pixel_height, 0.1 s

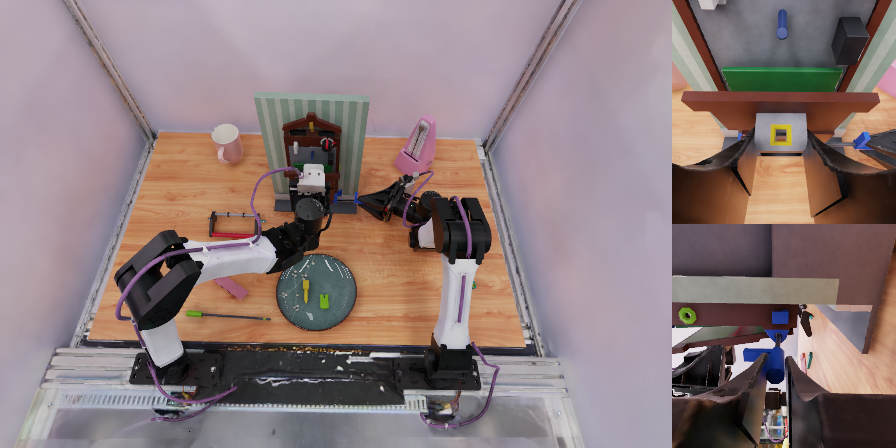R 96 830 564, -86 0 51, -1 100 0, 15. L -44 724 527, 3 11 99, 100 1 -3, 40. Camera 917, 2 86 50, 100 -2 0

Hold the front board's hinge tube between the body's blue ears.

R359200089500499500485 L312188193500500500460
